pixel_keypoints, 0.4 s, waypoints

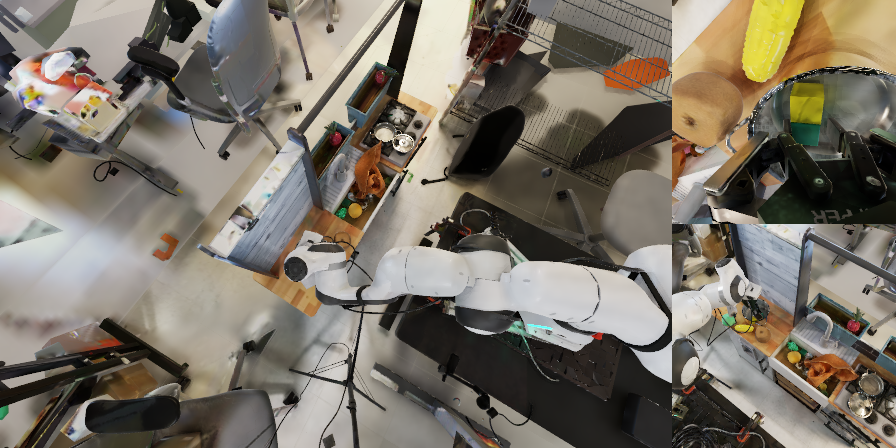R -83 99 1031, 8 -7 99, -88 47 10, 46. Camera 1152, 0 -27 -96

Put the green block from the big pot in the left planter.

R474543500482533503477537498
